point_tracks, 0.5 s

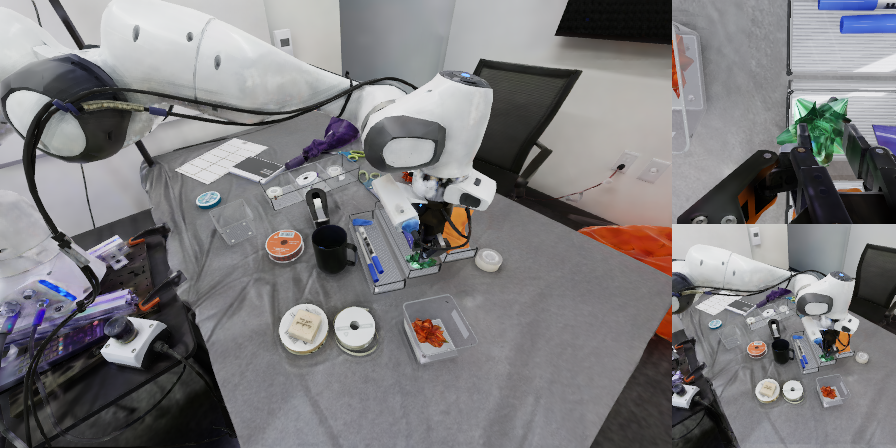R 185 61 579, 4 74 67, -19 -66 73, 30. Camera 536, -6 -74 -67
0: (431.5, 209.5, 0.498)
1: (425.4, 260.6, 0.560)
2: (415.7, 243.7, 0.597)

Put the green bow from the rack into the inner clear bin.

0: (428.7, 216.0, 0.509)
1: (423.9, 265.2, 0.572)
2: (414.6, 248.4, 0.609)
